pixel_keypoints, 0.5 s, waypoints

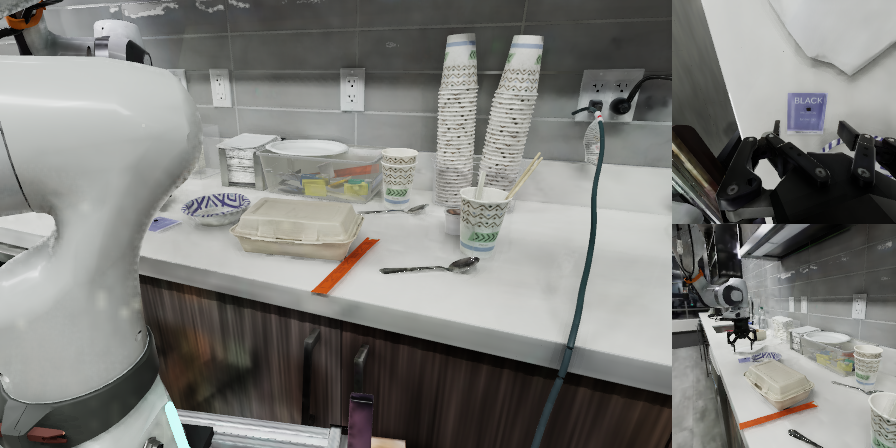R -403 -49 844, 1 93 37, 47 -33 82, 82. Camera 332, 0 -92 -38

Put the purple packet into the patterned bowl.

R312421529302512527342487530
